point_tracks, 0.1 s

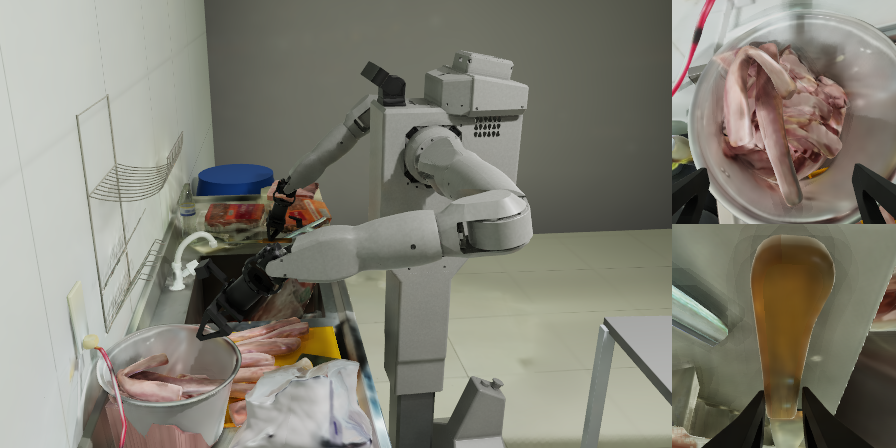R -254 51 2504, -32 90 30, 9 34 -94, 23. L -262 207 1330, -70 63 34, 16 -33 93, 88. Base. Camera 950, 0 -94 -34
0: (279.8, 209.2, 2.469)
1: (270.6, 235.1, 2.524)
2: (270.6, 239.1, 2.484)
10: (247.1, 290.0, 1.289)
11: (217.8, 312.2, 1.380)
12: (199.8, 337.2, 1.279)
base: (0.000, 0.000, 0.000)

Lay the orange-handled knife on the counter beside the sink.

0: (280.7, 214.6, 2.468)
1: (271.8, 240.9, 2.520)
2: (271.9, 244.4, 2.484)
10: (247.1, 290.0, 1.289)
11: (218.0, 312.1, 1.381)
12: (199.7, 337.5, 1.279)
base: (0.000, 0.000, 0.001)
